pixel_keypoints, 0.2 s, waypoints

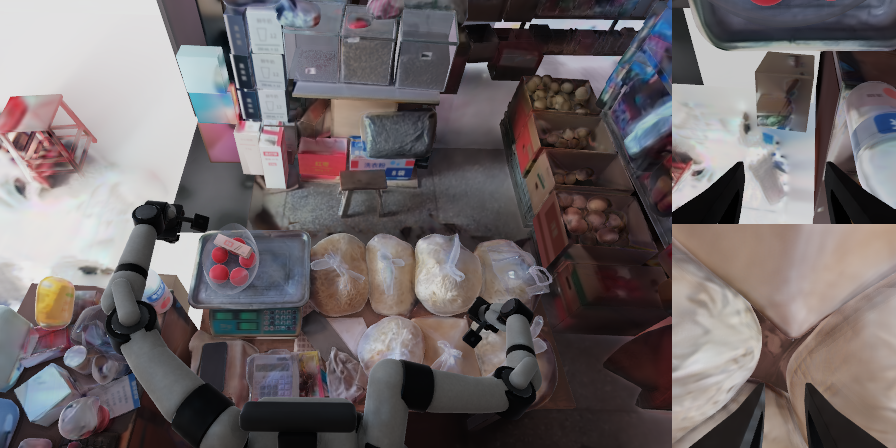R 451 298 1328, -5 29 95, -79 -60 15, 22. L -474 29 1206, -16 44 88, -3 89 -45, 46. Camera 1345, 2 -57 -82

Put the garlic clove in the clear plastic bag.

R653635504646647504632631504 L330486500336532498341498502
